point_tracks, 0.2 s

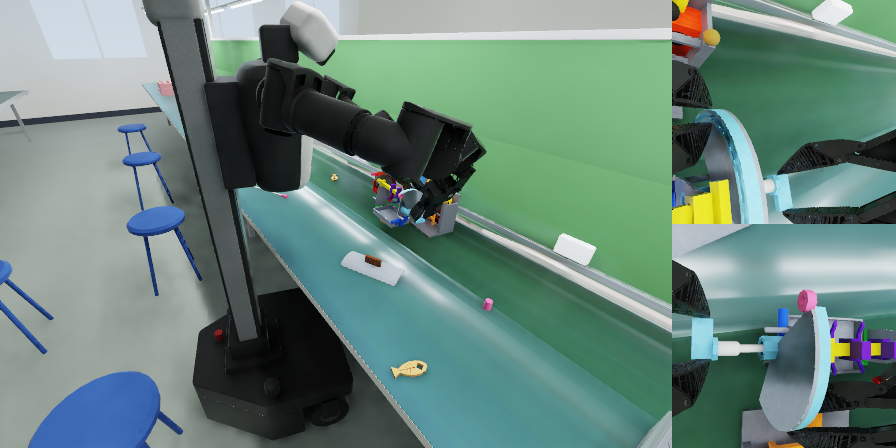R 278 -20 1023, -18 56 81, 90 -23 36, 37. L 314 -85 1122, 49 85 -18, -86 45 -22, 11. Camera 647, 0 -86 -51
0: (435.8, 195.1, 0.926)
1: (412.8, 220.0, 1.012)
2: (426.6, 216.3, 1.033)
10: (404.6, 173.6, 1.143)
11: (418.6, 202.5, 1.119)
12: (425.5, 198.8, 1.126)

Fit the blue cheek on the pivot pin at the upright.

0: (434.7, 194.7, 0.929)
1: (412.2, 219.4, 1.017)
2: (425.4, 215.8, 1.036)
10: (404.6, 173.6, 1.143)
11: (419.9, 201.9, 1.120)
12: (424.3, 199.5, 1.124)
